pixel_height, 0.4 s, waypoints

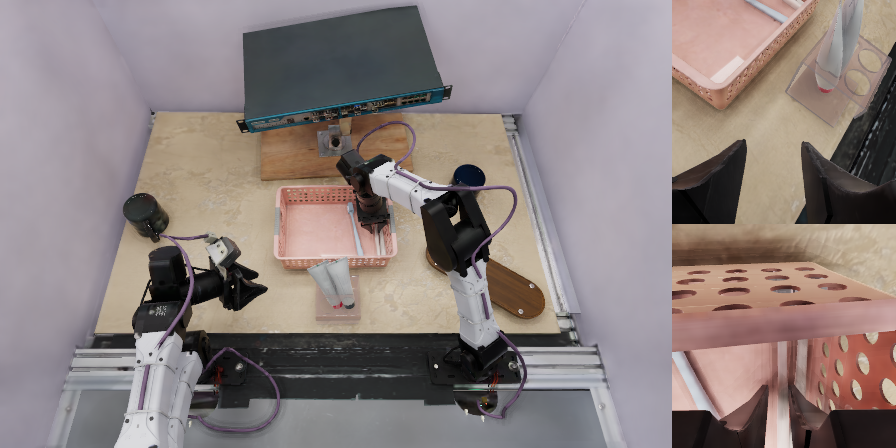R 115 952 515, 17 97 19, 98 -18 4, 14. L -161 837 319, 82 34 47, 56 -25 -79, 42. Camera 970, 1 88 48, 100 -1 0

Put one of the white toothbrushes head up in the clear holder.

R375228014500501500486 L257281133500500500499
